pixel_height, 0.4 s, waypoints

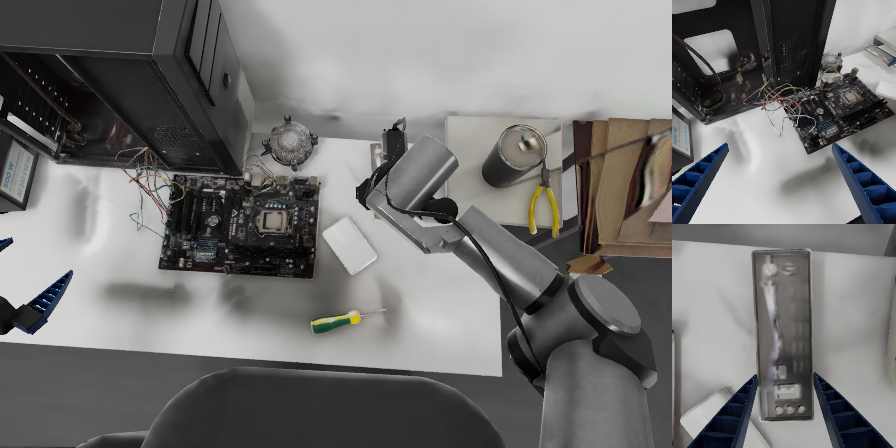R 100 838 265, 0 97 25, 100 0 3, 53. L -434 642 109, 36 58 73, 89 2 -45, 101. Camera 886, 0 97 25, 100 0 0

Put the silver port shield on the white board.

R448206054501480492459
